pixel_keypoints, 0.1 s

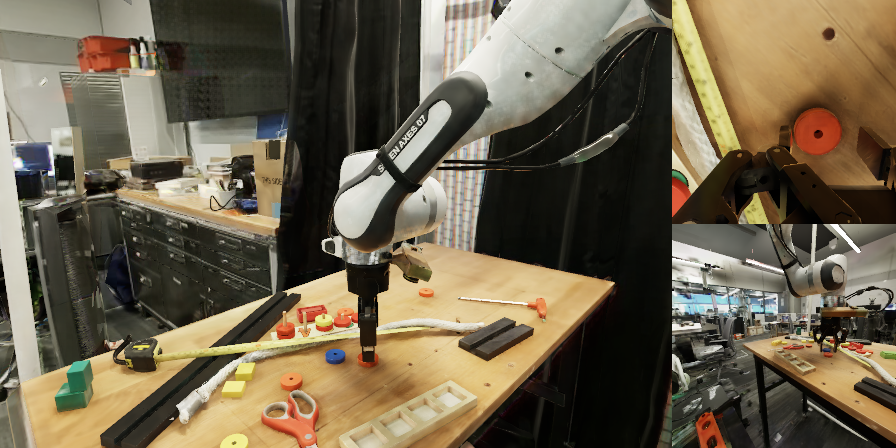R 59 222 714, 5 98 21, -7 21 -97, 50. Camera 407, -3 -97 -22

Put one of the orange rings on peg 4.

R531600505532680503532709512
